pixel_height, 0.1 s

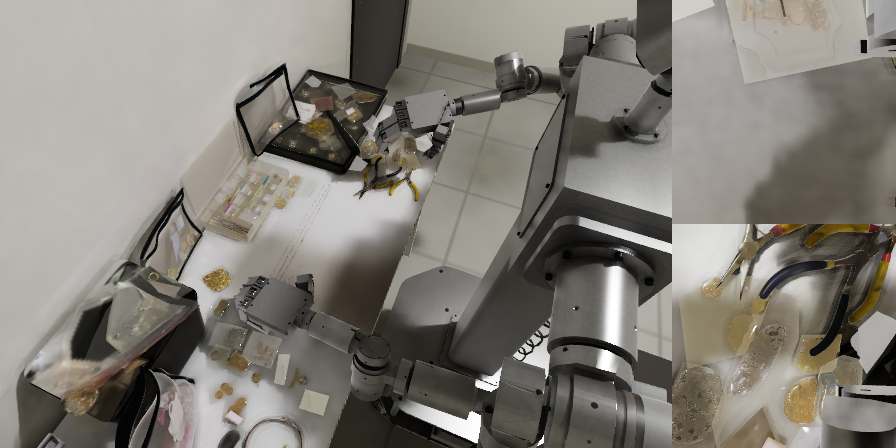R 200 828 862, -5 100 3, 92 6 -38, 88, tips -59 -44 148, -86 -145 147, -62 -164 144, -6 -90 63. L -132 929 431, 13 98 17, -99 12 6, 76, tips -59 69 138, -74 155 130, -50 177 130, -11 105 33. Camera 954, 0 81 59, 100 0 0

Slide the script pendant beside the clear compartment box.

R409148122500501500502t500500500i500501500m501501500r500500501 L270306024500498500505t500500500i500499500m502496500r500500499
